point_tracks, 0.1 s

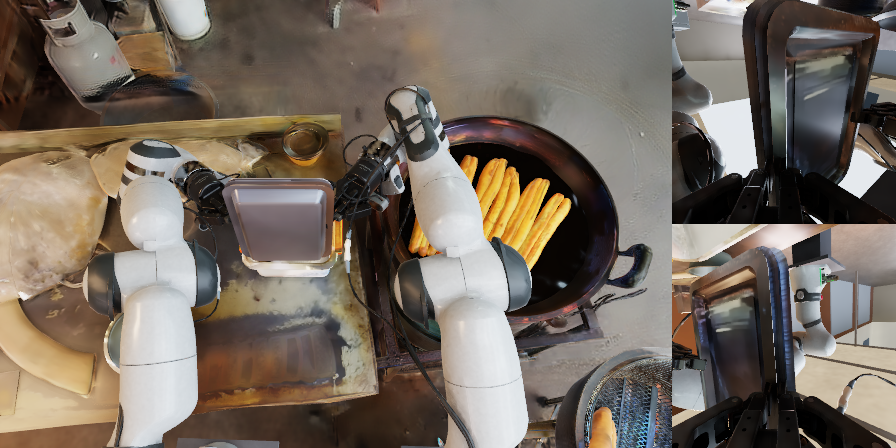R -21 -8 960, -60 70 -39, 80 50 -34, 10. L -209 -9 956, 66 48 -58, 73 -57 36, 10. Camera 1148, 0 -45 -89
0: (358.6, 184.1, 1.006)
1: (321.0, 217.1, 0.965)
2: (331.9, 223.9, 0.954)
10: (212.5, 195.6, 1.026)
11: (245.3, 216.0, 0.961)
12: (234.3, 223.7, 0.951)

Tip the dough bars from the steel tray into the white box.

0: (357.5, 184.5, 1.009)
1: (321.8, 217.5, 0.962)
2: (329.2, 222.2, 0.955)
10: (212.8, 197.0, 1.031)
11: (242.9, 217.2, 0.961)
12: (235.2, 222.5, 0.954)
